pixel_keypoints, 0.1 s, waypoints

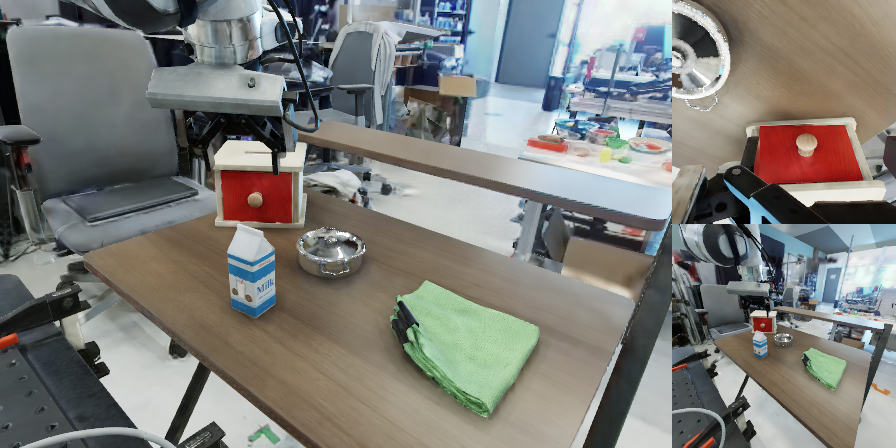R -127 -74 625, -3 72 69, -100 -6 2, 87. Camera 321, 4 -91 -41

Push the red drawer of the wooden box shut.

done
